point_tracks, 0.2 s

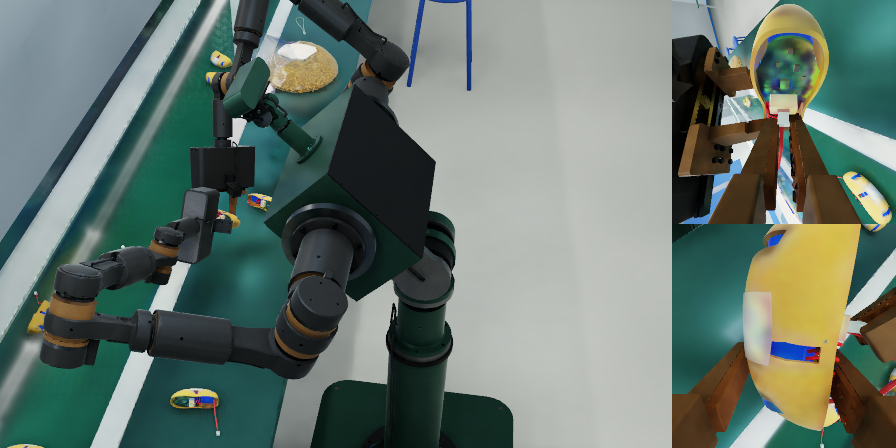R -240 -18 1946, 0 99 14, -75 9 -65, 36. L -257 -11 1903, 16 -11 98, -17 97 14, 5. Base. Camera 1331, 0 -79 -61
0: (223.1, 159.7, 1.930)
1: (234.5, 214.7, 1.965)
2: (212.9, 216.8, 1.928)
10: (195.7, 225.5, 1.785)
11: (212.4, 224.7, 1.904)
12: (214.3, 213.0, 1.901)
base: (0.000, 0.000, 0.000)

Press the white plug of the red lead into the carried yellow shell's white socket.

0: (222.4, 159.4, 1.928)
1: (232.3, 214.7, 1.960)
2: (213.4, 216.4, 1.928)
10: (196.1, 225.5, 1.785)
11: (212.8, 224.1, 1.905)
12: (214.4, 213.7, 1.902)
